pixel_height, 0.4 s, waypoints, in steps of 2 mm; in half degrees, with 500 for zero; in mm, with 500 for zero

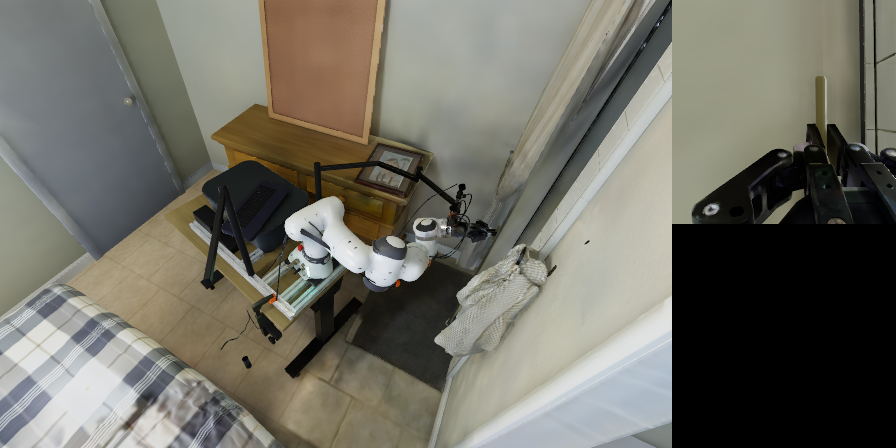R 675 1021 908, 83 -34 -44, -47 0 -88, 11. Camera 1281, 0 73 68, 100 0 0

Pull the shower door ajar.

R496232131500500499540
